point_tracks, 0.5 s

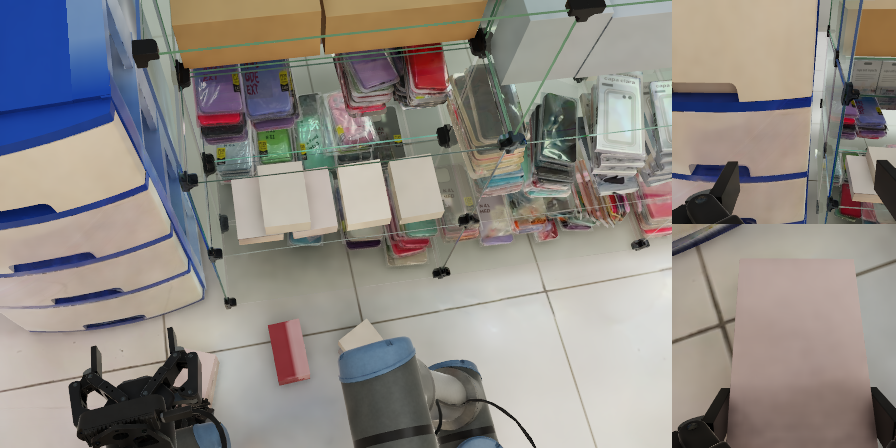R -323 373 1421, 7 -15 99, 98 18 -4, 87. L -252 144 828, -26 -72 65, 97 -22 13, 88. Camera 1527, 4 -39 -92
0: (167.3, 423.6, 1.302)
1: (160.6, 393.6, 1.423)
2: (209.5, 403.2, 1.419)
10: (140.4, 427.9, 0.751)
11: (177.1, 329.1, 0.835)
12: (90.3, 350.4, 0.821)

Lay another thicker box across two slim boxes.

0: (169.4, 420.5, 1.298)
1: (166.8, 390.9, 1.418)
2: (207.5, 398.9, 1.415)
10: (140.3, 427.8, 0.750)
11: (177.1, 329.0, 0.835)
12: (90.2, 350.3, 0.821)
